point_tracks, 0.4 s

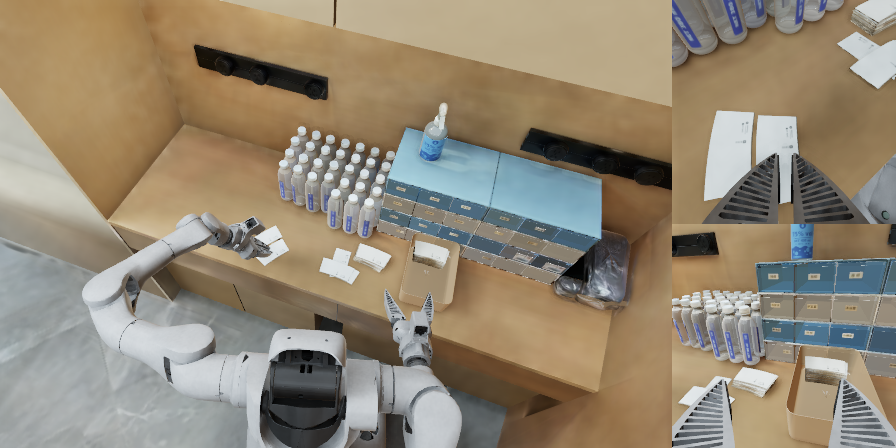R 214 212 1238, 4 -59 81, 100 8 1, 119. L -244 97 1487, 39 25 88, 54 72 -44, 13. Camera 1351, 3 -54 -84
0: (411.9, 326.6, 1.141)
1: (384.3, 293.1, 1.237)
2: (430.6, 296.8, 1.239)
10: (248.6, 244.0, 1.381)
11: (270.1, 254.4, 1.480)
12: (265.8, 247.5, 1.494)

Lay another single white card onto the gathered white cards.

10: (247.1, 245.4, 1.384)
11: (268.6, 255.3, 1.484)
12: (263.7, 248.4, 1.499)
